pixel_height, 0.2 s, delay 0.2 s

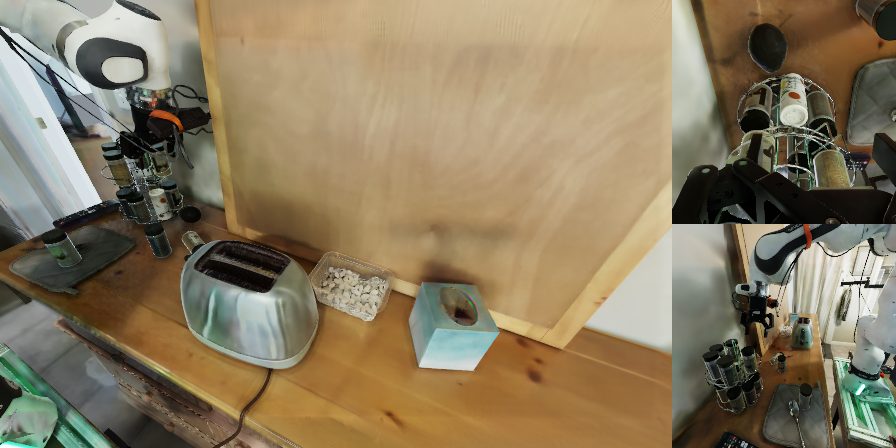R -461 315 687, -29 95 15, -42 2 -91, 87. Camera 542, 4 58 82, 100 -7 0

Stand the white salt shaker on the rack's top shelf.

R164182173508516519501
